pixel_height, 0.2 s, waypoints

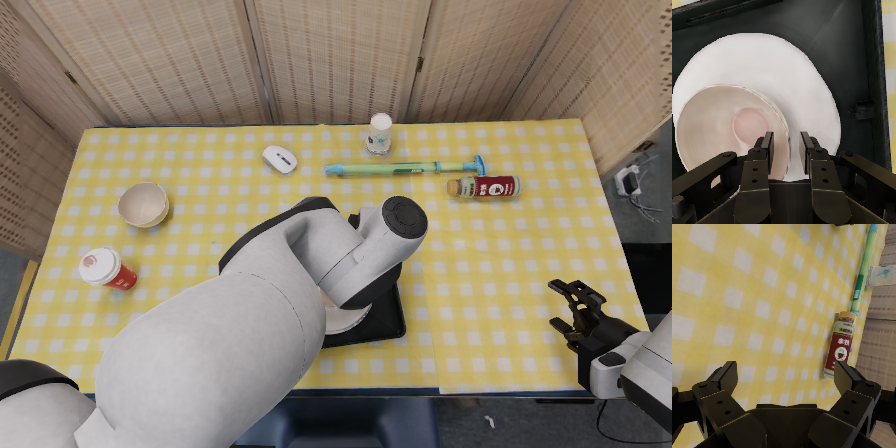R 419 732 156, -26 70 67, -25 -72 65, 85. L 33 785 222, -17 98 1, 98 17 -5, 24. Camera 857, -1 91 41, 100 1 0

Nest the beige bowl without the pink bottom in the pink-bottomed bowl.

R555303126500500500500 L354268136500498500500
